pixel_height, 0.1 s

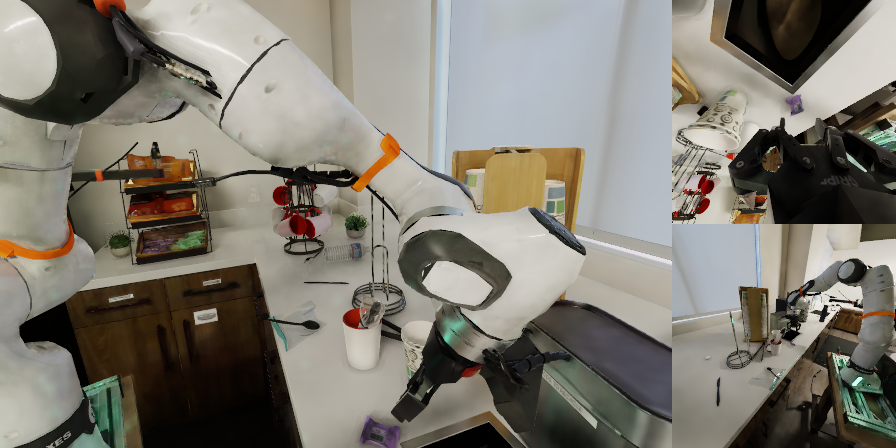R 92 406 421, -36 88 30, -59 3 -81, 57. Camera 511, -1 26 96, 100 5 0

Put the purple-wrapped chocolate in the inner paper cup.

R404402096504490507501
